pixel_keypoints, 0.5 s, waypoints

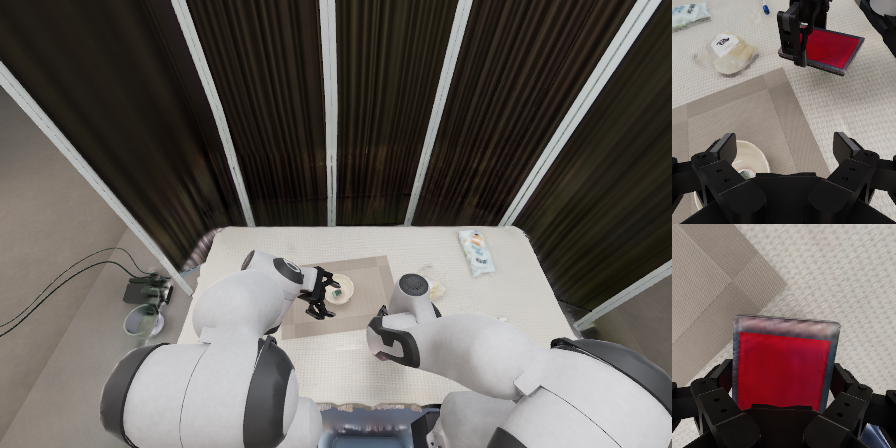R 196 351 966, 3 63 78, 78 47 -42, 81. L -3 246 957, 70 45 55, -18 86 -48, 85. Camera 1067, -3 -64 -77

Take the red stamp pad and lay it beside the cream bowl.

R552614515545625511551651516 L483599498507644496513592500
